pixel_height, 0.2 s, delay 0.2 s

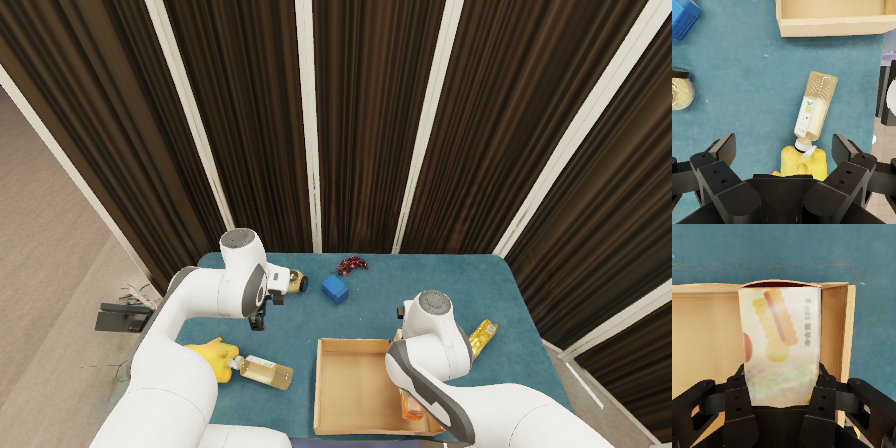R 216 927 324, 0 100 0, 100 0 -2, 43. L -202 804 401, 0 100 -1, -4 -1 -100, 85. Camera 1120, 0 73 68, 100 0 0

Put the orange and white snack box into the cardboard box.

R409359195499499500460
